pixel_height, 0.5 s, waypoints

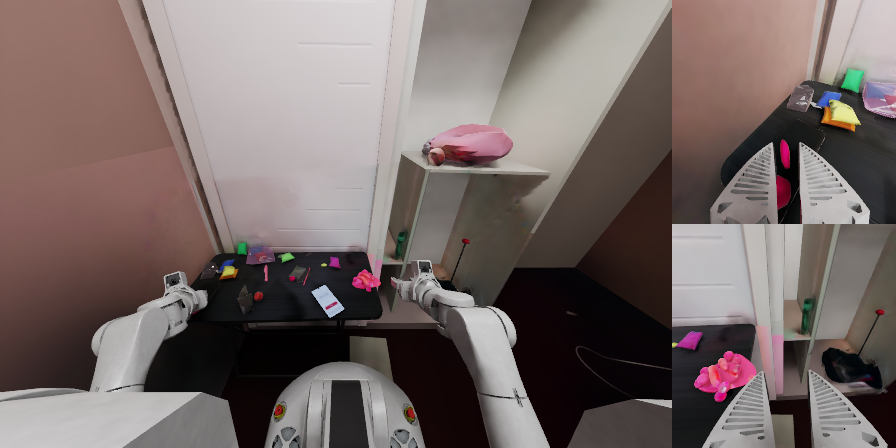R 252 555 530, 1 58 82, 100 0 -2, 59. L -516 591 486, -42 62 67, 84 0 54, 34. Base. Camera 633, 0 50 87, 100 0 0

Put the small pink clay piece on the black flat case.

R402280078500500500501 L221286075500535500509 B500500500
